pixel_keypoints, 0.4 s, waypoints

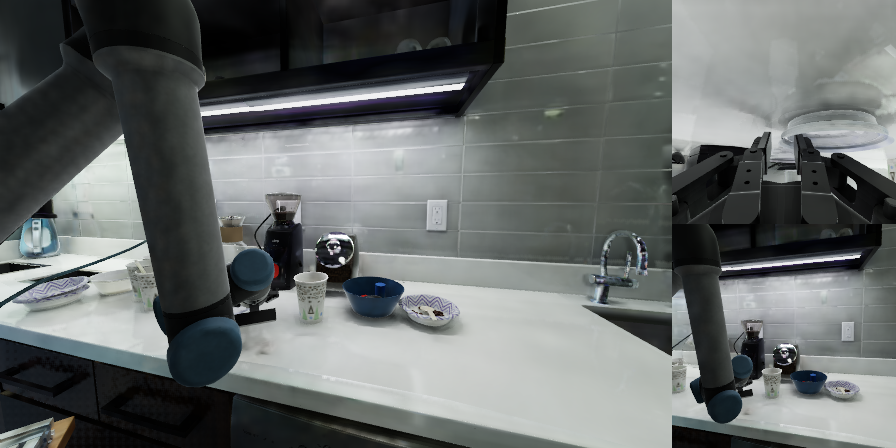R -236 223 658, -30 50 81, -93 4 -36, 22. Camera 310, 0 -100 -10

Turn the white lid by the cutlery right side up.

R418601500421616494414618506
